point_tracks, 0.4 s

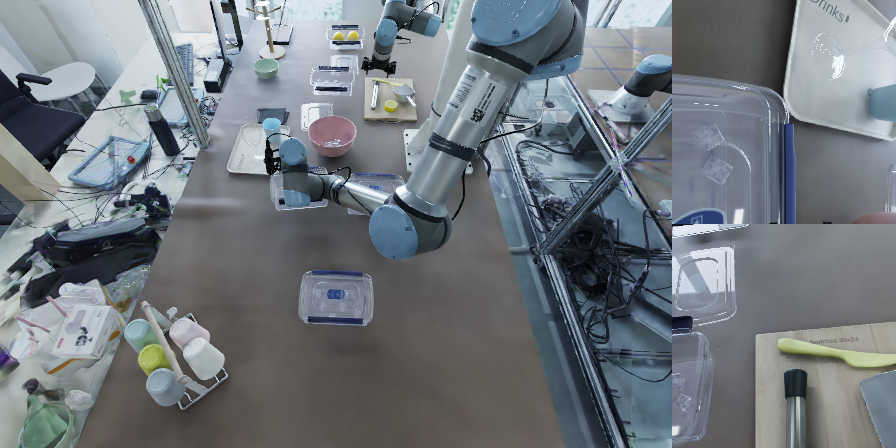R 187 -678 1569, 0 9 100, 99 16 -2, 88. L -141 -215 1272, -6 -3 100, -9 -100 -4, 32. Camera 1015, 0 -59 -81
0: (380.4, 59.8, 1.450)
1: (365.4, 73.0, 1.570)
2: (388.8, 76.6, 1.569)
10: (296.1, 160.8, 1.153)
11: (297.1, 158.5, 1.271)
12: (298.5, 172.8, 1.273)

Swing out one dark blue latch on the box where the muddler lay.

0: (380.4, 59.8, 1.450)
1: (365.4, 72.9, 1.570)
2: (388.8, 76.6, 1.568)
10: (296.0, 155.7, 1.172)
11: (297.1, 153.9, 1.291)
12: (298.4, 167.9, 1.293)
